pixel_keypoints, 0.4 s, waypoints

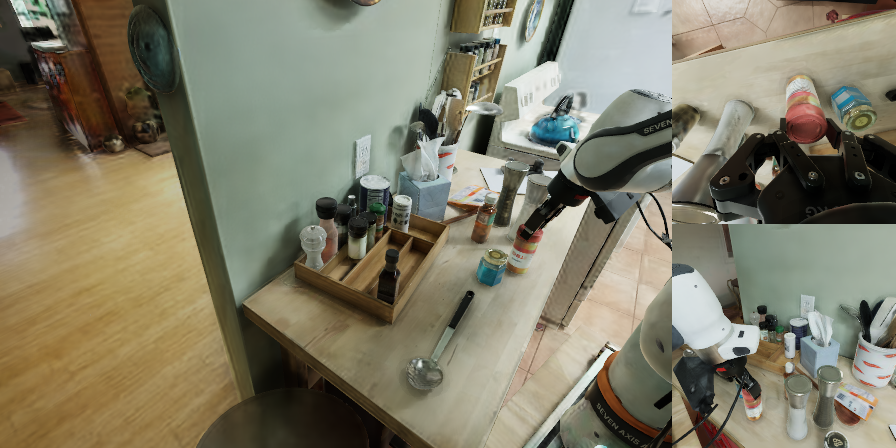R 465 16 822, -17 67 72, -79 34 -51, 54. Camera 592, 0 -83 -56

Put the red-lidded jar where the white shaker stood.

R727457500699507490691516511
